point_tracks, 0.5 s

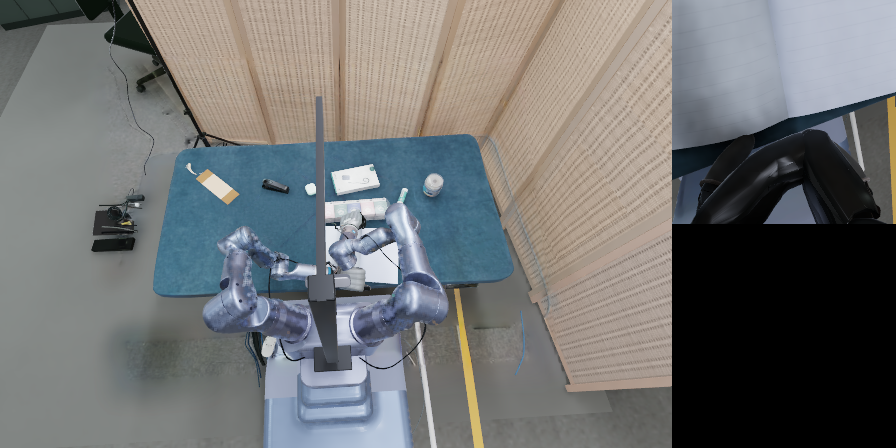R 74 41 1339, 7 65 76, -21 -73 65, 79, tips -31 84 125, -41 153 131, -40 74 83, -54 74 72, -70 70 65. L 77 222 1295, 15 49 86, 95 16 -26, 47, tips 19 91 120, 37 136 135, 38 78 89, 45 79 65, 59 73 55. Camera 1271, -1 -46 -89
0: (354.4, 213.7, 1.248)
1: (358.7, 244.6, 1.307)
2: (352.2, 225.1, 1.371)
3: (-0.031, 0.084, 0.125)
4: (-0.041, 0.153, 0.131)
5: (-0.040, 0.074, 0.083)
6: (-0.054, 0.074, 0.072)
7: (-0.070, 0.070, 0.065)
10: (353.1, 271.7, 1.193)
11: (365.6, 285.8, 1.287)
12: (348.0, 282.0, 1.304)
13: (0.019, 0.091, 0.120)
14: (0.037, 0.136, 0.135)
15: (0.038, 0.078, 0.089)
16: (0.045, 0.079, 0.065)
17: (0.059, 0.073, 0.055)

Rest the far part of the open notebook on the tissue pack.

0: (354.3, 213.3, 1.235)
1: (358.7, 244.7, 1.293)
2: (352.2, 225.7, 1.356)
10: (353.0, 271.6, 1.193)
11: (365.2, 285.7, 1.288)
12: (348.1, 282.0, 1.305)
14: (0.037, 0.137, 0.135)
